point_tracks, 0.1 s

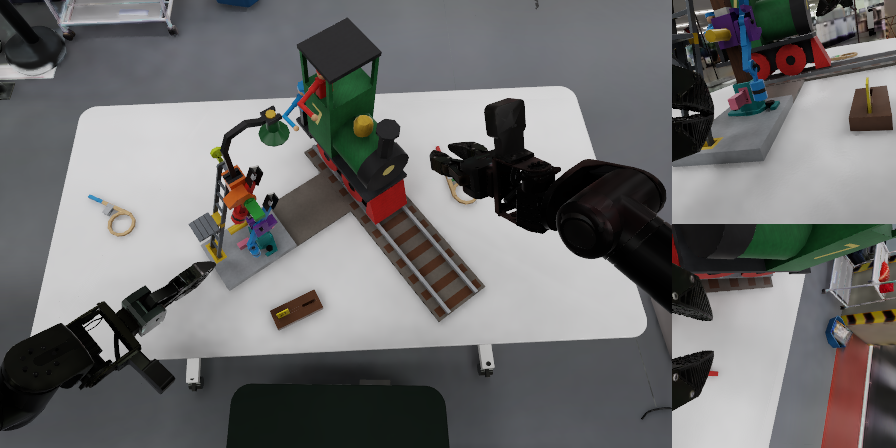R 206 -138 831, -31 -40 86, 93 -34 17, 29. L -242 80 832, 62 -50 60, -39 46 79, 0. Camera 856, -1 -39 -92
0: (481.3, 170.2, 0.727)
1: (432.4, 155.6, 0.826)
2: (455.2, 147.6, 0.835)
10: (154.1, 304.4, 0.760)
11: (208.2, 267.9, 0.840)
12: (209.8, 263.9, 0.824)

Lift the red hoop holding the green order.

0: (479.5, 174.3, 0.752)
1: (434.6, 159.8, 0.854)
2: (457.8, 152.8, 0.861)
10: (154.1, 304.5, 0.760)
11: (208.1, 267.9, 0.840)
12: (209.8, 263.9, 0.824)
